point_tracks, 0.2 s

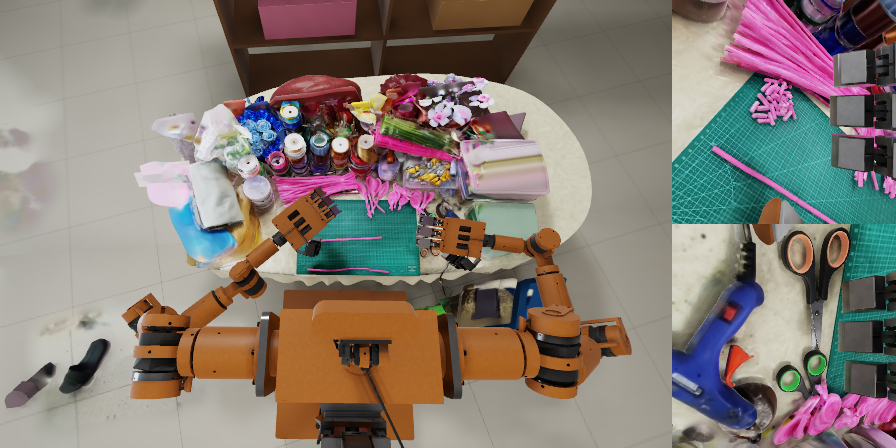R 372 83 1290, 15 15 98, 49 85 -21, 66, tips -133 -45 137, -167 -121 131, -144 -151 130, -122 -178 117. L -62 22 1209, -11 28 95, 5 -96 29, 57, tips -135 57 130, -150 122 128, -127 150 128, -101 174 116. Camera 1271, 0 -34 -94
0: (443.7, 243.5, 1.173)
1: (432.5, 236.7, 1.299)
2: (445.6, 257.2, 1.281)
3: (-0.133, -0.045, 0.137)
4: (-0.167, -0.121, 0.131)
5: (-0.144, -0.151, 0.130)
6: (-0.122, -0.178, 0.117)
10: (320.0, 220.4, 1.094)
11: (318.3, 219.7, 1.220)
12: (316.8, 241.7, 1.198)
13: (-0.135, 0.057, 0.130)
14: (-0.150, 0.122, 0.128)
15: (-0.127, 0.150, 0.128)
16: (-0.101, 0.174, 0.116)

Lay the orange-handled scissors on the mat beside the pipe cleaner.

0: (442.8, 243.9, 1.184)
1: (430.9, 237.2, 1.310)
2: (444.8, 256.7, 1.293)
3: (-0.133, -0.045, 0.138)
5: (-0.145, -0.151, 0.130)
10: (320.0, 220.4, 1.094)
11: (318.3, 219.7, 1.220)
12: (316.8, 241.6, 1.198)
13: (-0.135, 0.058, 0.130)
14: (-0.151, 0.122, 0.128)
15: (-0.127, 0.150, 0.127)
